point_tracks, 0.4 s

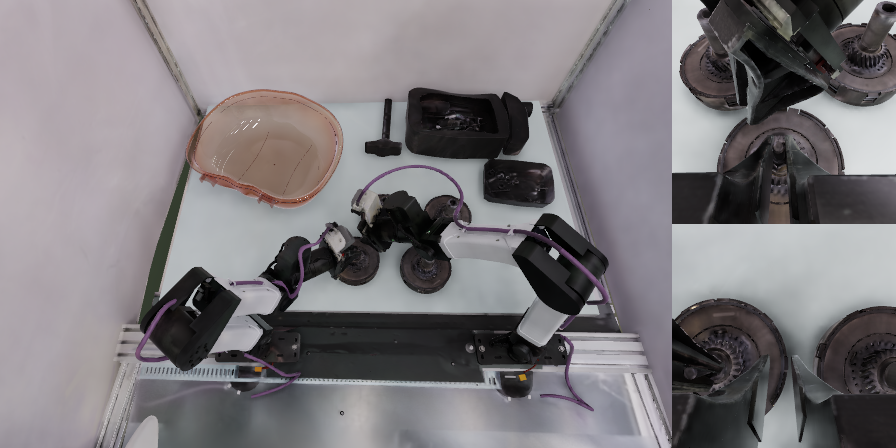R 73 31 977, -68 -4 73, 47 -79 39, 19. L 48 66 941, 84 -35 42, 52 74 -42, 9. Camera 950, -6 -46 -88
0: (402.4, 239.2, 0.890)
1: (361.3, 242.1, 0.970)
2: (368.0, 229.8, 0.985)
10: (313.4, 270.2, 0.891)
11: (358.7, 255.4, 0.935)
12: (352.3, 246.3, 0.947)

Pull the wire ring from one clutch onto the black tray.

0: (402.3, 240.8, 0.898)
1: (361.4, 243.7, 0.978)
2: (368.3, 231.2, 0.994)
10: (312.7, 271.1, 0.893)
11: (356.8, 255.9, 0.940)
12: (352.6, 249.6, 0.949)
